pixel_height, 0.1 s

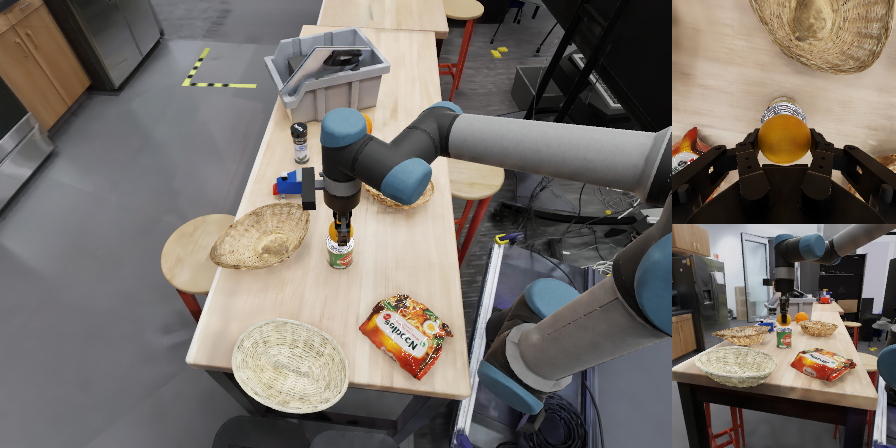R 12 667 485, 0 100 0, -6 0 100, 53. Camera 788, 0 80 60, 100 0 0

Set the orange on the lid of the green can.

R341231116500500500460
